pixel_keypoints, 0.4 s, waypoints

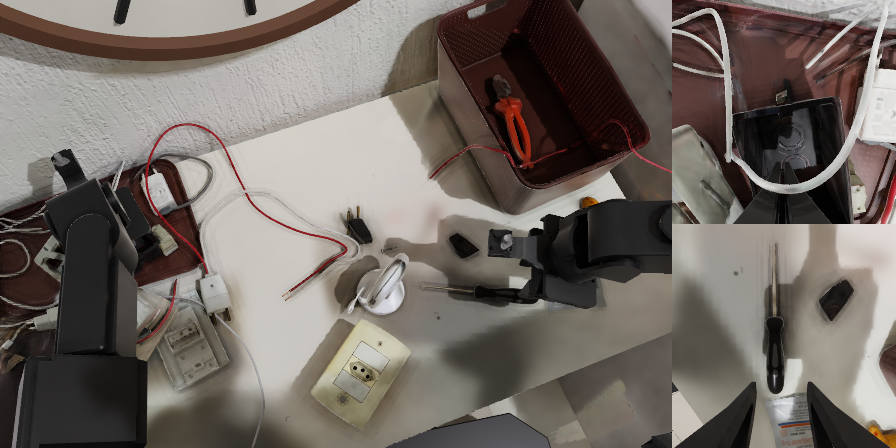R 246 70 799, -27 32 91, 13 -92 37, 39. L -301 21 850, -15 20 97, 85 -47 23, 3. Base. Camera 834, 0 -38 -92

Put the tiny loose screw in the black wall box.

R745549515689624511688555513 L263499513289522510277531512 B500500500
